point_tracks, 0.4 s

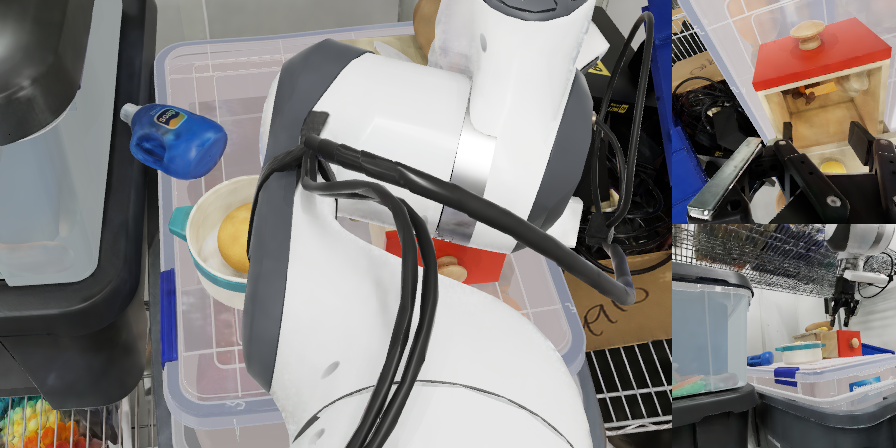R 103 -49 837, 0 25 97, -99 -14 4, 55. Camera 1009, 0 -61 -79
0: (473.0, 118.5, 0.721)
1: (496.5, 173.4, 0.836)
2: (411.8, 162.1, 0.839)

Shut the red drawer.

0: (490.4, 205.3, 0.671)
1: (503.6, 233.7, 0.792)
2: (414.8, 239.6, 0.786)
